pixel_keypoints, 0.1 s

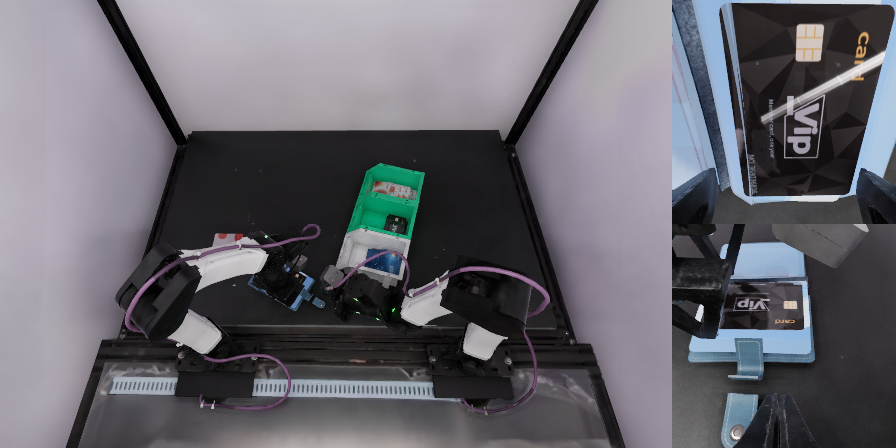R -26 175 960, -73 -8 68, 50 -75 44, 0. L -147 184 986, 2 53 85, 86 43 -29, 70. Camera 965, -2 -51 -86

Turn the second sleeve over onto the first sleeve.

R526616500488605500492596500 L439575502456612506435593499
